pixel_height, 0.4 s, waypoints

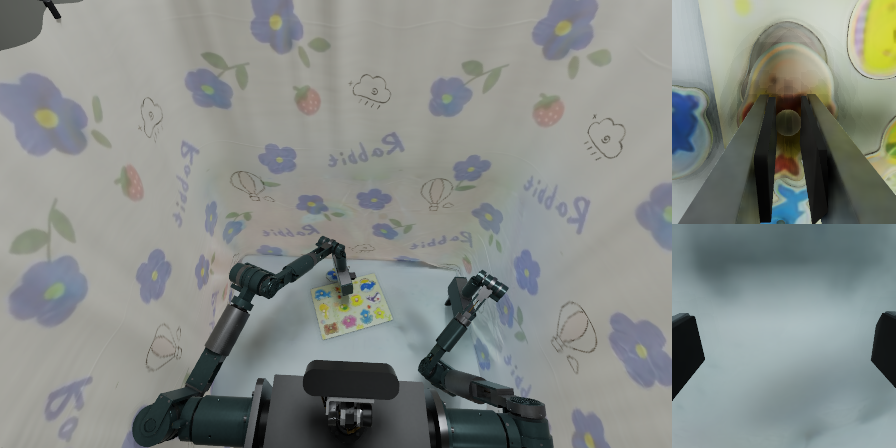R 448 1174 474, -6 100 -4, -4 -4 -100, 80. L 34 1211 610, 7 100 1, 25 -1 -97, 11. Camera 1251, 0 79 62, 100 0 0

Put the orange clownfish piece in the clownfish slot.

R450314079500500500499 L345287032499499501489
